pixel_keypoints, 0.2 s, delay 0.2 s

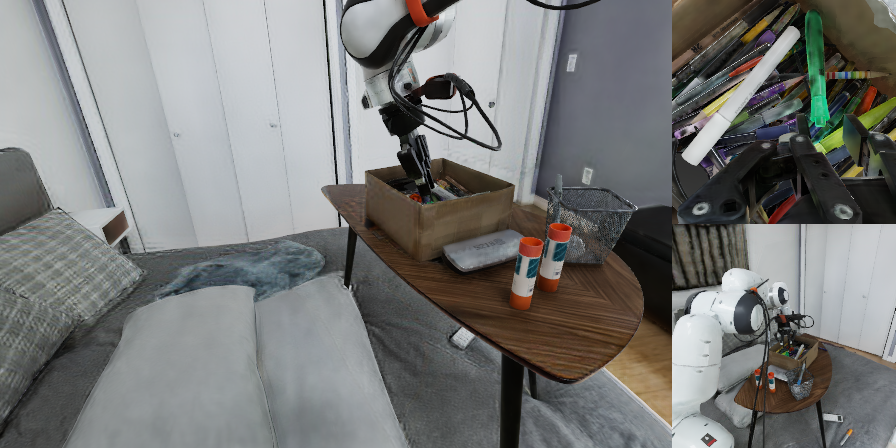R 172 -71 673, 38 89 26, -38 40 -83, 32. Camera 335, -6 -90 -42

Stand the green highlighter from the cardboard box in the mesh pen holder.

R575372506597453509592469503
